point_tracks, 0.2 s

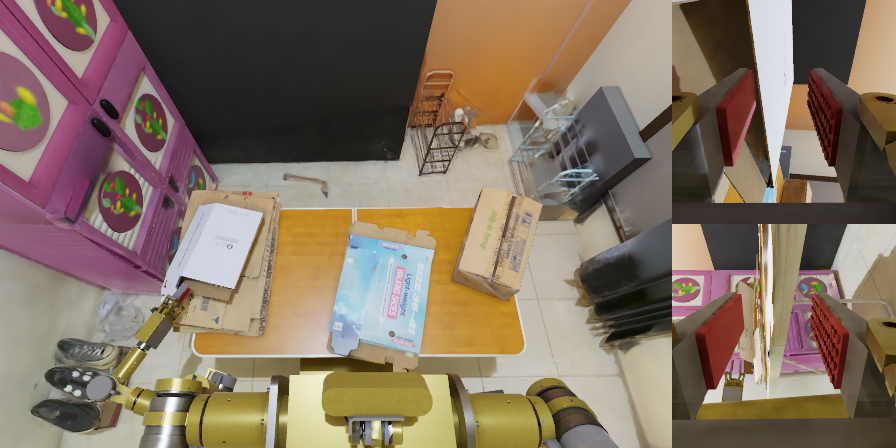R 278 540 1200, -59 -67 45, 8 50 86, 40. L -519 227 1209, 41 -75 51, 7 -54 -84, 30. Camera 1323, -2 -43 -90
0: (442.8, 413.9, 1.147)
1: (418.4, 380.8, 1.175)
2: (416.4, 382.7, 1.226)
10: (162.1, 321.1, 1.147)
11: (183.1, 287.0, 1.188)
12: (187.3, 292.6, 1.230)

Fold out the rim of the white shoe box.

0: (442.8, 413.9, 1.147)
1: (418.5, 380.8, 1.174)
2: (416.4, 382.8, 1.227)
10: (162.7, 321.3, 1.149)
11: (183.4, 287.1, 1.190)
12: (187.8, 292.9, 1.233)
